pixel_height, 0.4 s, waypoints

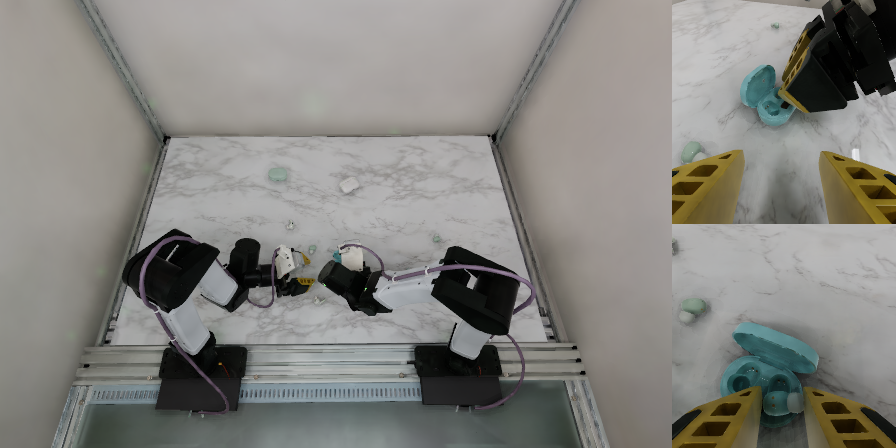R 37 919 409, -11 69 71, 99 -1 17, 29. L -64 901 388, 90 35 24, 26 -1 -96, 51. Camera 951, 0 86 51, 100 -1 0

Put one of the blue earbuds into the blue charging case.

R348267031500500500493 L310272050500500500501
